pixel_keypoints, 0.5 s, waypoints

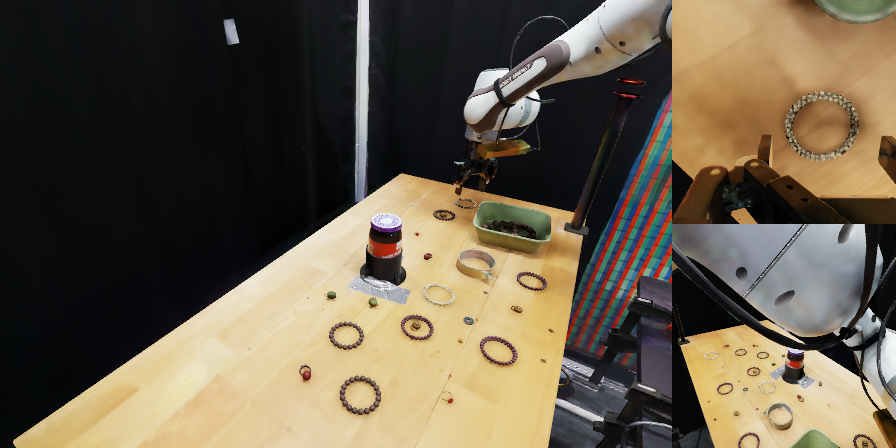R 410 -98 1055, 0 85 52, -96 15 -25, 80. Camera 484, -1 -87 -50

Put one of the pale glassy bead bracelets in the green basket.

R637413521642464516617471518
